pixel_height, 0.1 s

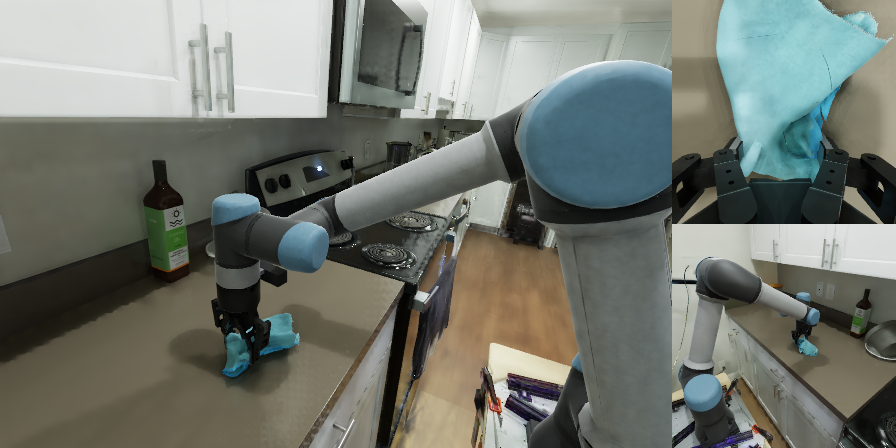R -153 453 509, 0 100 0, 83 0 -56, 56. Camera 480, 2 34 94, 100 -7 0

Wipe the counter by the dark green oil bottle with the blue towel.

R248340029500500500492
